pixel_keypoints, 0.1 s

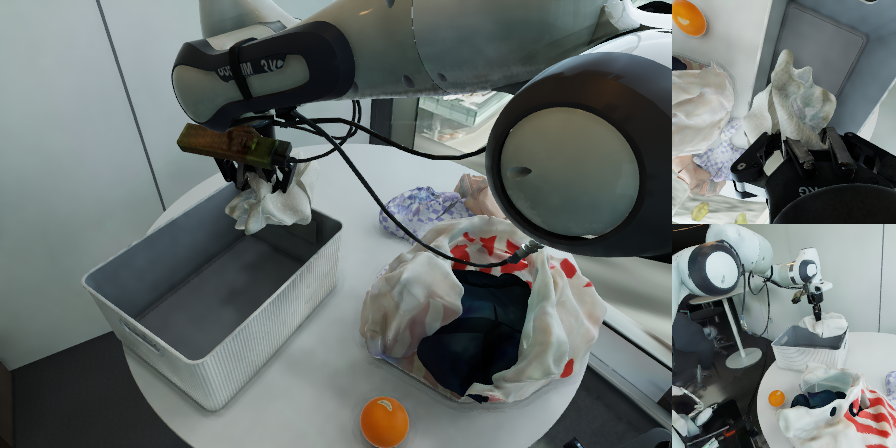R -130 -43 770, 0 73 68, -95 -21 23, 47. Camera 706, 0 -77 -64

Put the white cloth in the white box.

R396389489413484487401476482
